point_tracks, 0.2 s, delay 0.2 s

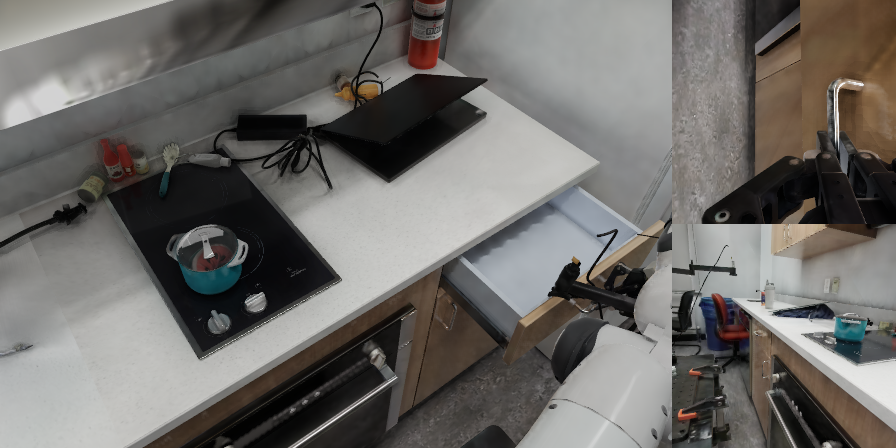R 555 167 1199, -63 40 67, -48 -87 8, 9. Camera 1077, 0 -67 -74
0: (656.3, 284.0, 1.119)
1: (602.8, 309.2, 1.197)
2: (595.7, 296.9, 1.200)

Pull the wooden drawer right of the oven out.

0: (674.9, 262.0, 1.083)
1: (625.9, 294.5, 1.167)
2: (613.2, 276.0, 1.174)
